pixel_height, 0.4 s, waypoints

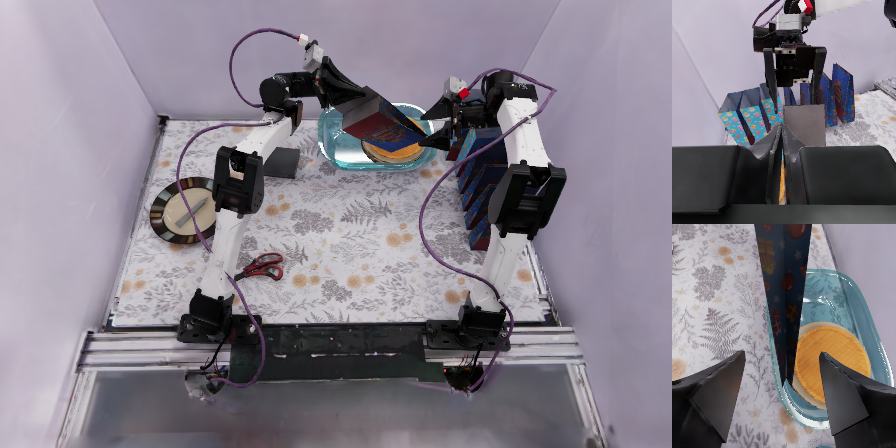R 230 691 669, -94 29 18, 13 -19 97, 69. L 66 600 696, 96 -23 -17, -12 20 -97, 2. Camera 942, 1 87 49, 100 -1 0

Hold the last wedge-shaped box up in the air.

R412126248504500500501 L361091341500500500498
